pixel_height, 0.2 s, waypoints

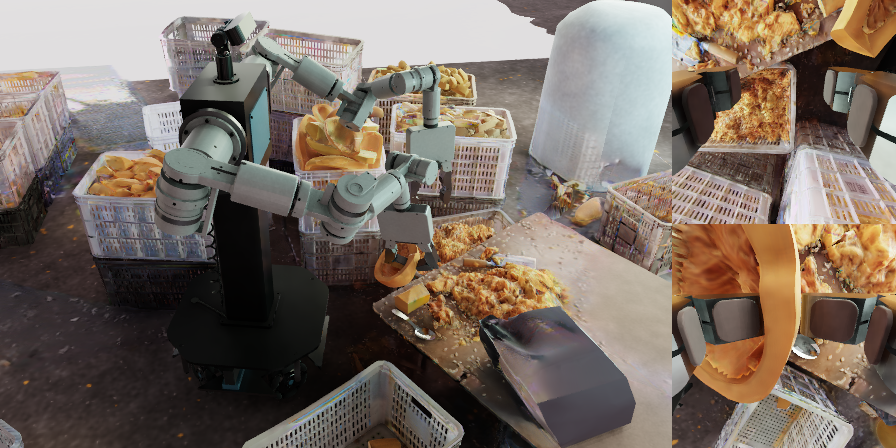R 250 1195 1479, 21 97 15, 91 -14 -38, 4. L 318 1081 1711, 7 100 -4, -97 6 -23, 102. Camera 1675, 0 56 83, 100 0 0

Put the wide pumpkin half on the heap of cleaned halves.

R413270481501499500496 L419228573491530500499
